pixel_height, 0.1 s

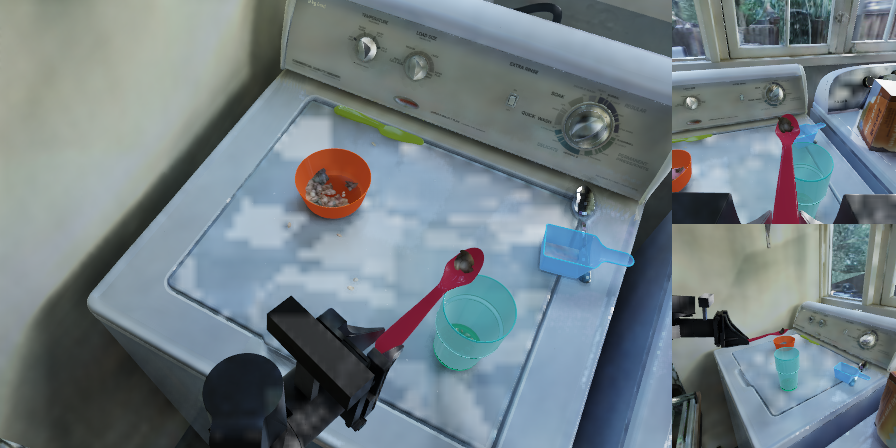R 46 561 217, 70 16 69, 70 0 -71, 21. Camera 756, -1 84 55, 100 1 0

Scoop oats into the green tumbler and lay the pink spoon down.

R389363179495506502479
